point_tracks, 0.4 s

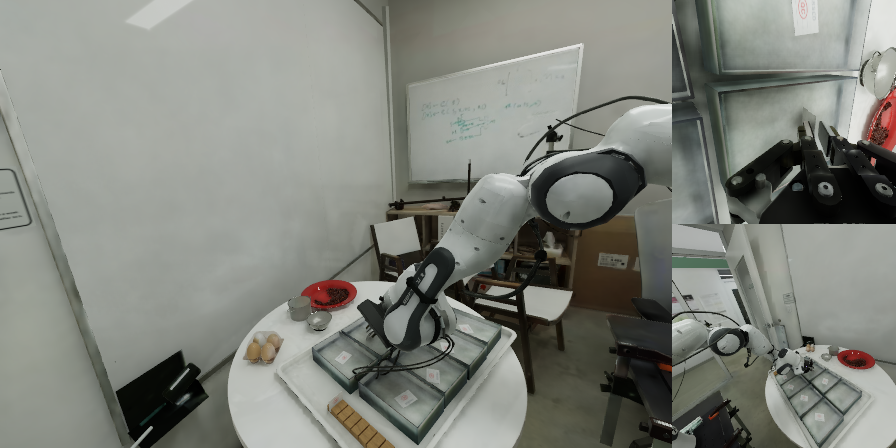R 115 350 881, -33 69 65, -57 -69 45, 14. Camera 628, -9 -97 -24
0: (387.9, 313.9, 0.803)
1: (374.6, 335.9, 0.873)
2: (368.1, 326.8, 0.888)

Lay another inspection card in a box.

0: (388.0, 313.7, 0.803)
1: (374.5, 335.4, 0.874)
2: (368.1, 326.5, 0.888)
